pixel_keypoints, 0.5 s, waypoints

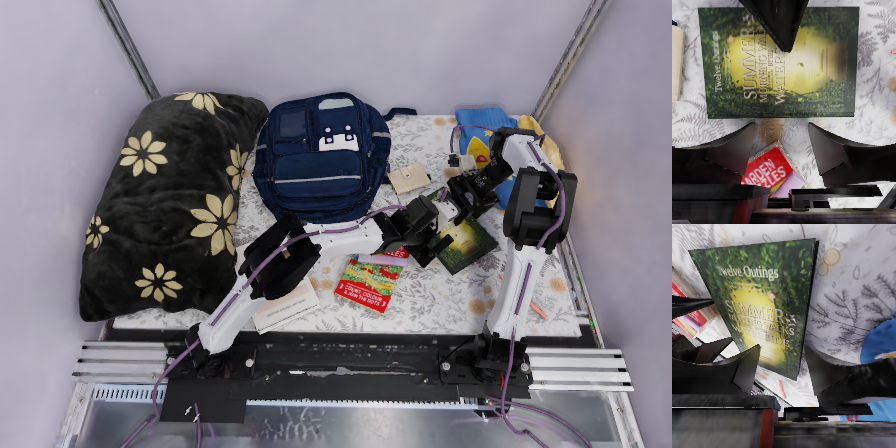R 342 -20 1069, -41 52 75, 79 -21 58, 73. L 223 48 1038, 62 3 79, 53 73 -44, 84. Camera 946, -2 -51 -86

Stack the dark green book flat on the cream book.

R656454489610498479632490489 L565530514605547506578500508
